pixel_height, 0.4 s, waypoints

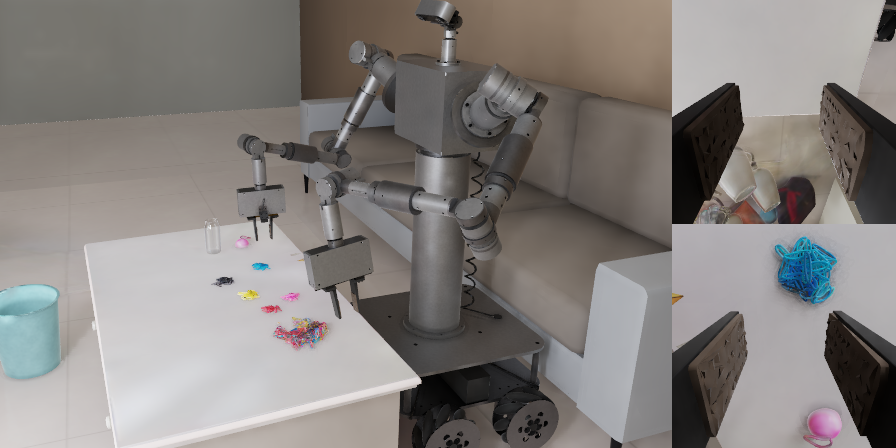R -236 795 2069, 3 100 3, -97 3 -24, 40. L 26 738 1435, 16 99 -6, 90 -13 41, 40. Camera 897, 0 34 94, 100 0 0

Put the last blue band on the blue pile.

R269216157501512501501 L347309159500500500499
